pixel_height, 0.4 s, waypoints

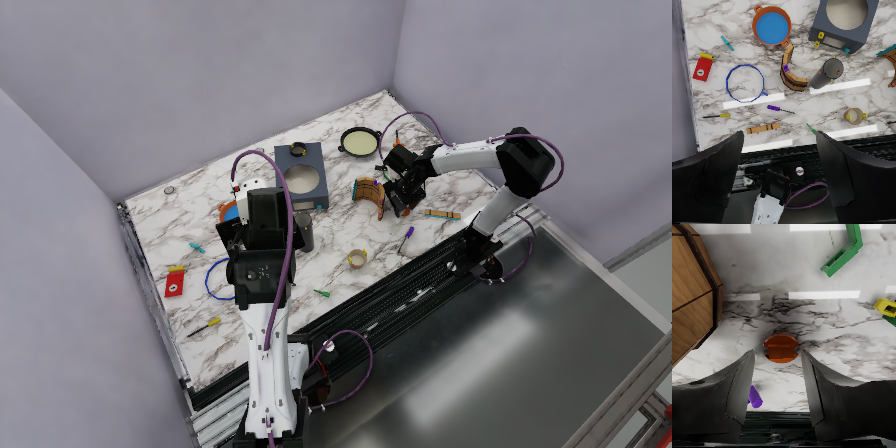R 223 917 643, -15 96 22, 82 0 57, 54. L -147 612 341, -33 65 68, 90 -1 44, 84. Camera 940, 0 85 53, 100 0 0

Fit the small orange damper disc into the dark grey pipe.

R403208018499501499501 L264242328500500500500
